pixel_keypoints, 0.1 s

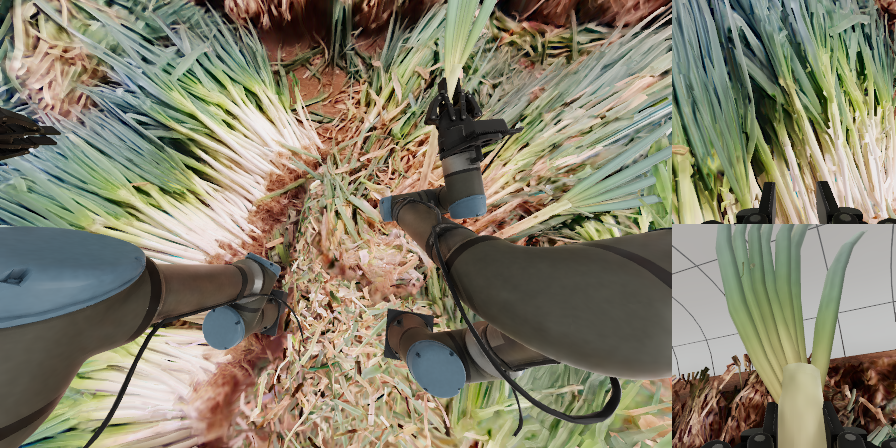R 272 -336 453, -13 -99 -1, 99 -13 11, 30. L -715 -219 467, 5 -41 91, 75 -59 -31, 30. Camera 947, -7 -21 -98

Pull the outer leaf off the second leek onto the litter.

R612365504597292505613291503 L133367500217356497212381503
